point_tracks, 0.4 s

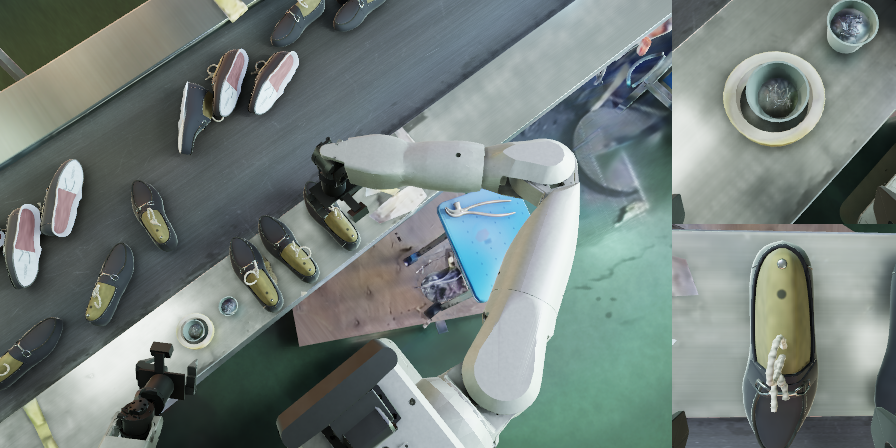R 2 -53 1295, 8 41 91, -78 59 -20, 87. L -381 330 1222, 7 -31 95, 99 12 -4, 89. Camera 1404, 0 -30 -95
0: (333.0, 180.0, 1.186)
1: (353.3, 190.9, 1.306)
2: (320.2, 215.5, 1.285)
10: (156.0, 393.7, 1.108)
11: (199.0, 365.0, 1.219)
12: (154.0, 359.2, 1.224)

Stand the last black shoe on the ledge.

0: (340.2, 179.5, 1.177)
1: (361.3, 190.7, 1.295)
2: (327.1, 215.3, 1.276)
10: (155.9, 393.7, 1.108)
11: (199.0, 365.1, 1.219)
12: (153.9, 359.2, 1.224)
